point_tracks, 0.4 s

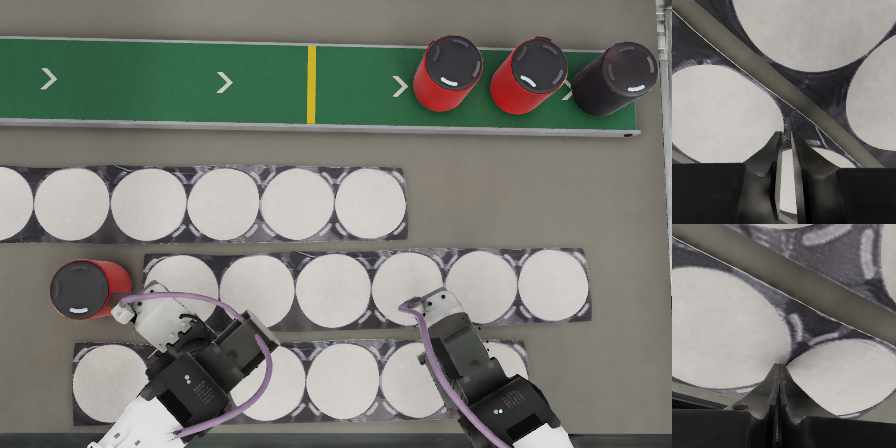R 173 224 850, -8 -5 100, 90 -44 5, 0. L -175 185 827, -27 -13 95, 71 -69 11, 9. Camera 878, 3 -10 -99
0: (480.6, 405.6, 0.731)
1: (447.5, 379.4, 0.850)
2: (459.6, 373.3, 0.851)
10: (220.4, 387.0, 0.713)
11: (220.9, 346.3, 0.829)
12: (206.0, 360.9, 0.826)

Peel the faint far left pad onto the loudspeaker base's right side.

0: (478.0, 405.2, 0.738)
1: (444.5, 379.3, 0.857)
2: (456.4, 373.2, 0.858)
10: (220.3, 388.3, 0.712)
11: (221.2, 345.9, 0.828)
12: (206.5, 359.9, 0.825)
